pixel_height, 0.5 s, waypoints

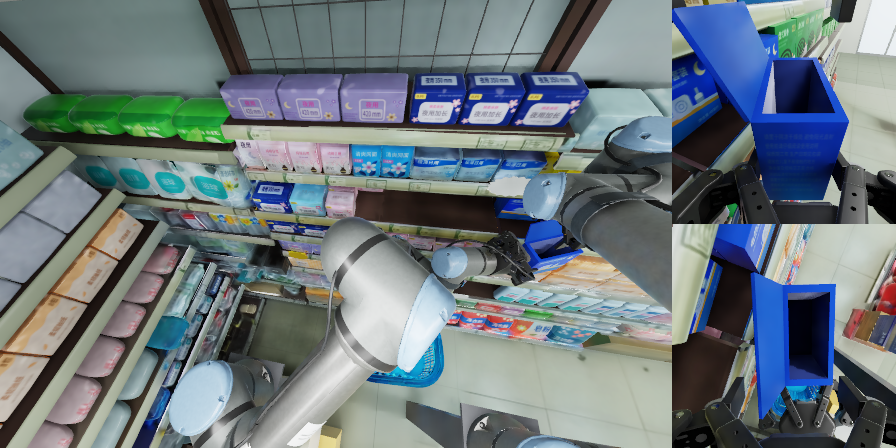R 495 608 340, 5 100 1, 17 0 -98, 87. L 487 716 312, 89 41 17, 19 0 -98, 63. Camera 765, -8 83 55, 100 10 0

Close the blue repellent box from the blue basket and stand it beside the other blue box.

R547238149500500500501 L526260049500500500460
